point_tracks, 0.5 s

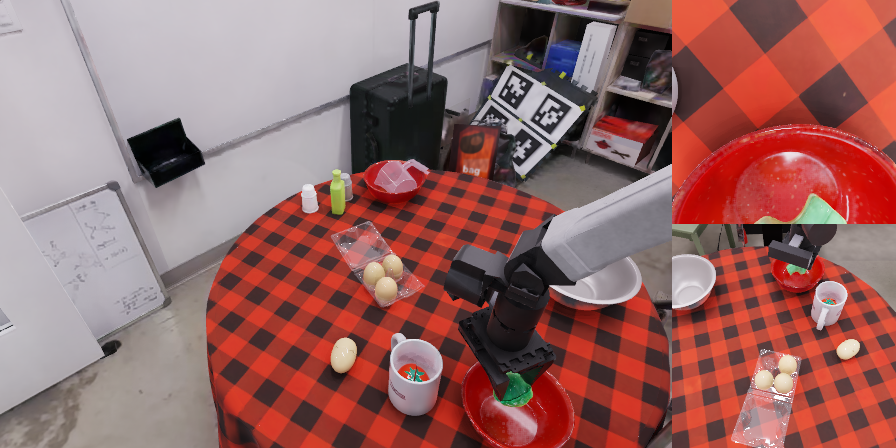R 263 244 656, 7 69 72, 93 -30 19, 43. Camera 699, -5 -78 -63
0: (533.6, 349.2, 0.570)
1: (495.0, 396.5, 0.650)
2: (531.6, 380.7, 0.662)

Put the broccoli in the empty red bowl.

0: (529.8, 373.4, 0.590)
1: (497.2, 417.4, 0.670)
2: (528.8, 400.9, 0.682)
